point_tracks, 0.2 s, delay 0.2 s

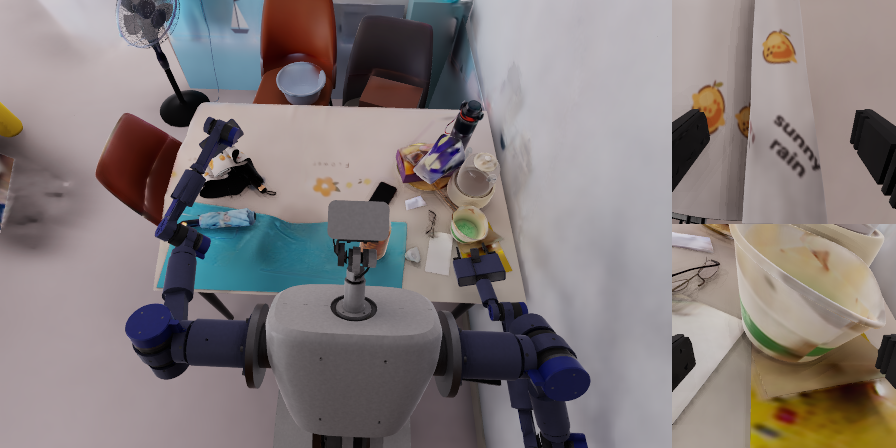R 483 88 1325, 4 -62 78, 96 -19 -20, 82. L -415 -302 1425, -9 1 100, 77 -63 7, 64. Camera 1286, 0 -48 -88
0: (479.5, 272.9, 1.231)
1: (456.1, 251.2, 1.335)
2: (485.5, 246.1, 1.314)
10: (221.4, 138.1, 1.305)
11: (236.9, 138.8, 1.428)
12: (219.7, 152.3, 1.422)

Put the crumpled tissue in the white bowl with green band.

10: (224.4, 130.0, 1.245)
11: (237.4, 133.7, 1.367)
12: (225.3, 143.2, 1.362)
